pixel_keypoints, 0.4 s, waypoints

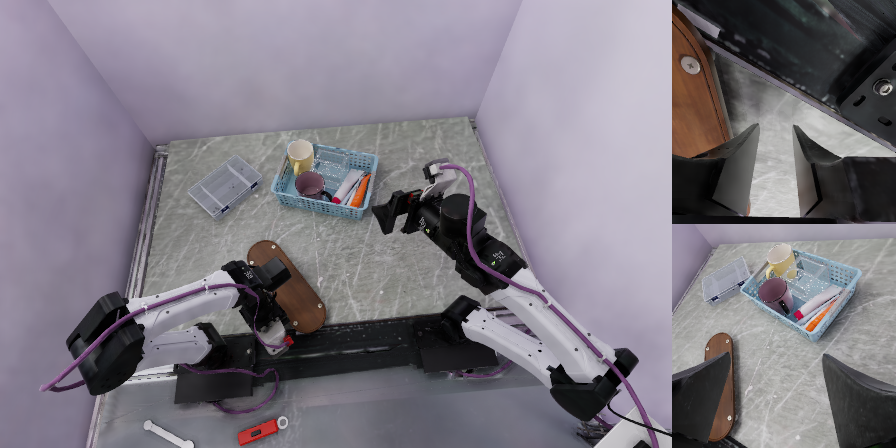R 126 -45 759, -51 -60 62, 85 -24 46, 88. L -184 246 901, 15 65 74, -79 53 -31, 35. Camera 940, -2 -47 -88

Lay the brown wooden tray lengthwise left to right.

R593520500 L431595513442636516453616515
